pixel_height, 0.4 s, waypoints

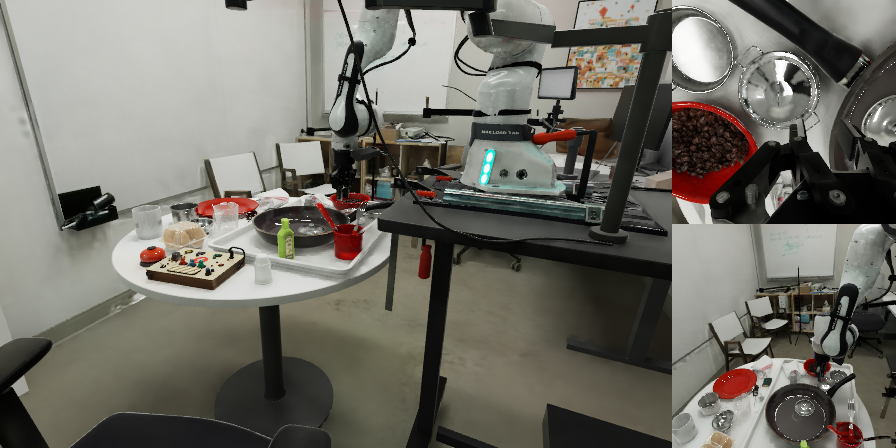R 24 322 1236, -2 100 2, -59 1 -81, 37. Camera 430, 0 33 95, 100 0 0

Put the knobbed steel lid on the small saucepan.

R311208089498501498499
